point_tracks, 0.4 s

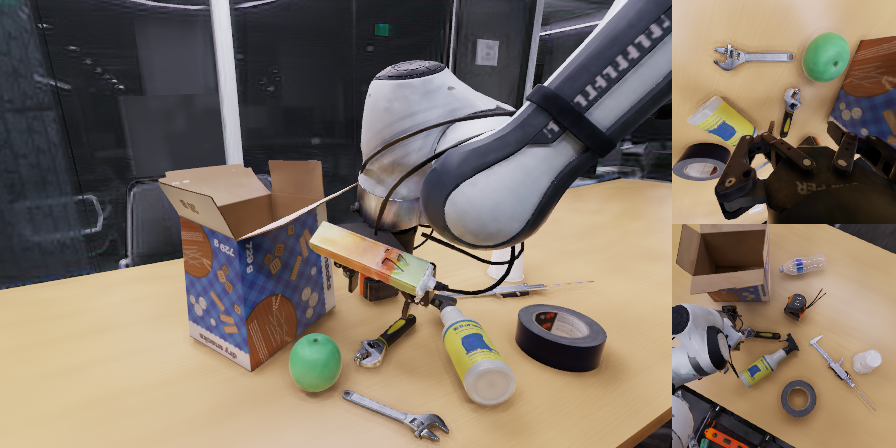R 67 123 560, -2 80 59, -85 -33 42, 89. Camera 400, -2 -95 -30
0: (386.5, 243.0, 0.489)
1: (411.1, 317.2, 0.538)
2: (348.6, 288.2, 0.583)

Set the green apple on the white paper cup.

0: (362.6, 249.0, 0.472)
1: (380.8, 332.8, 0.511)
2: (316.2, 300.7, 0.549)
